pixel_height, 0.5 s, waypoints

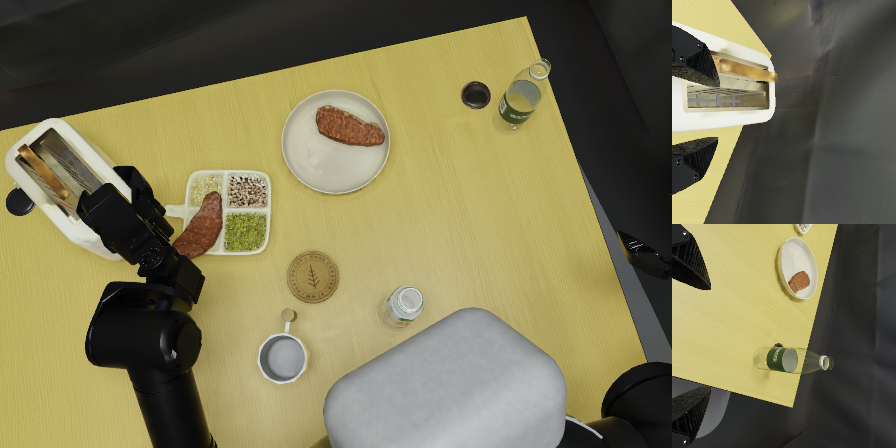R 457 891 230, -49 60 63, 79 0 61, 92. L -367 910 280, -60 45 66, 75 2 67, 51. Camera 1127, 0 97 23, 100 0 0

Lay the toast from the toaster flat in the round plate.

L075176236504494501499
